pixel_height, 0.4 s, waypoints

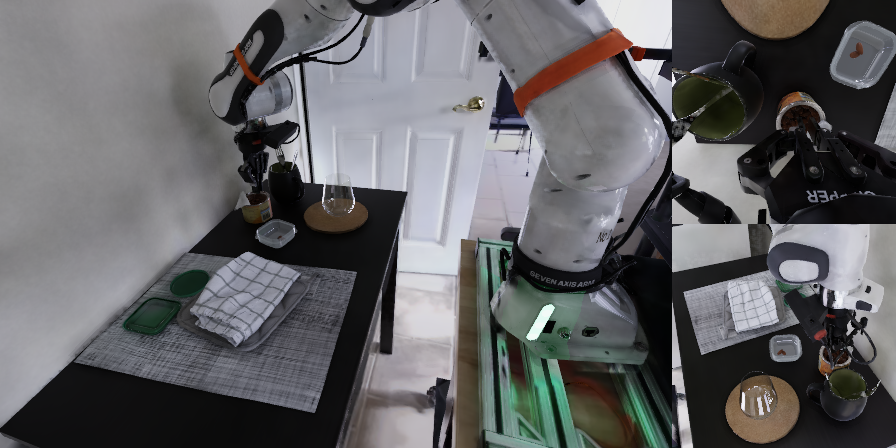R -241 424 871, -7 100 1, -28 -1 -96, 10. Camera 521, -3 54 84, 100 5 0

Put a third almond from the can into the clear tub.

R271212081499499492490
